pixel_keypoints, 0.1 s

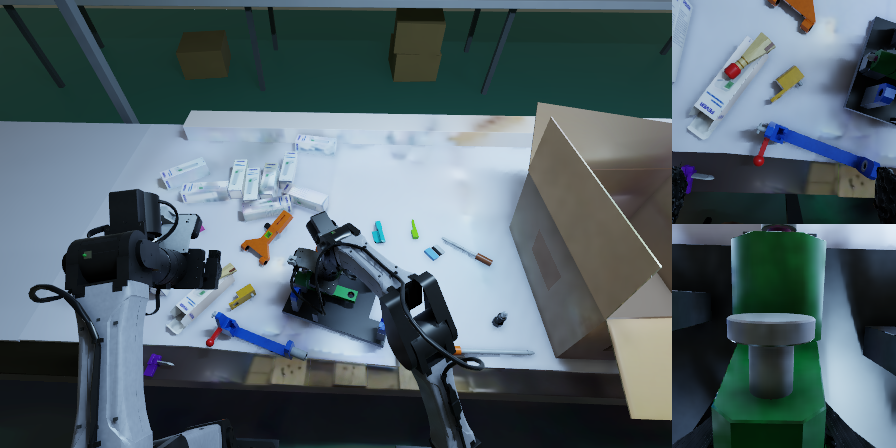R -39 161 915, -24 53 82, 32 -75 58, 30. L -270 90 650, 2 19 98, 100 1 -2, 94. Camera 872, -1 -62 -78

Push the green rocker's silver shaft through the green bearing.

R494560500481594509485584490 L326564500
